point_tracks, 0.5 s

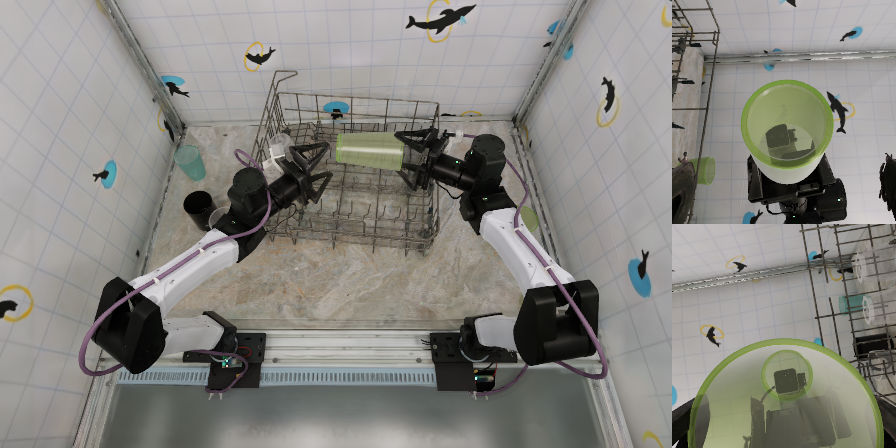R 135 -159 802, -85 -41 34, 1 61 79, 81. L -22 -133 796, 77 -59 26, -5 -47 -88, 95. Camera 954, -4 -49 -87
0: (451.1, 171.0, 0.762)
1: (401.4, 131.8, 0.762)
2: (395.8, 167.8, 0.842)
10: (280.6, 193.4, 0.764)
11: (323.5, 144.3, 0.745)
12: (327.6, 177.3, 0.846)

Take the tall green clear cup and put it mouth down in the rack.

0: (435.1, 176.3, 0.758)
1: (381.1, 149.5, 0.769)
2: (379.4, 170.5, 0.817)
10: (282.4, 193.3, 0.764)
11: (325.5, 144.3, 0.745)
12: (329.2, 177.7, 0.847)
